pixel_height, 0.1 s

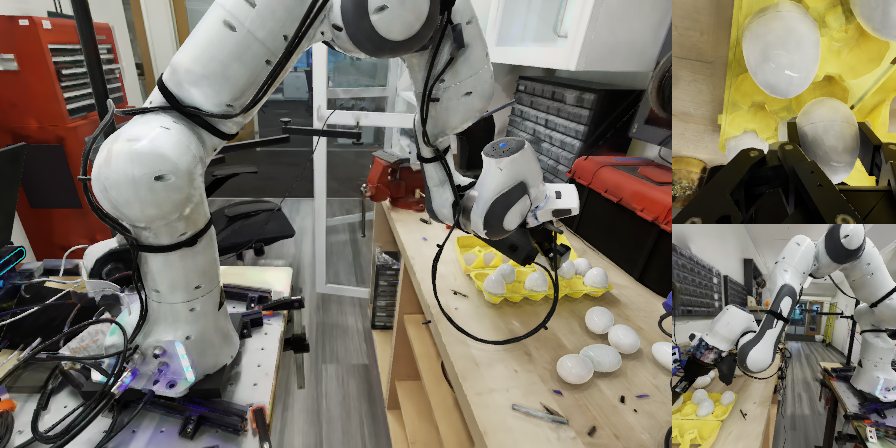R 485 429 697, 56 80 22, -36 0 93, 44. Camera 497, 1 44 90, 100 -2 0

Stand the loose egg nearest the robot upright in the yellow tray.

R546267052500500499485
